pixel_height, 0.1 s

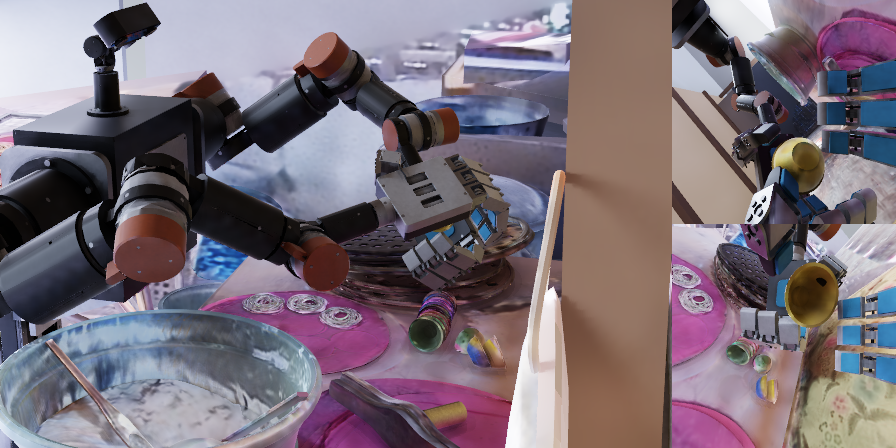R 155 552 1719, 3 77 64, -99 -7 12, 72, tips -101 -54 142, -121 -143 145, -94 -160 142, -65 -174 139. L 165 572 1738, -55 -38 -74, 1 89 -46, 36, tips -101 63 137, -100 117 136, -69 125 130, -41 137 124. Camera 825, 0 32 95, 100 0 0

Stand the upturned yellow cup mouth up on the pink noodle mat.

R434214269500500500485t500497498i509513498m510515497r509515497 L437221252500500500499t500500500i500500500r500500500
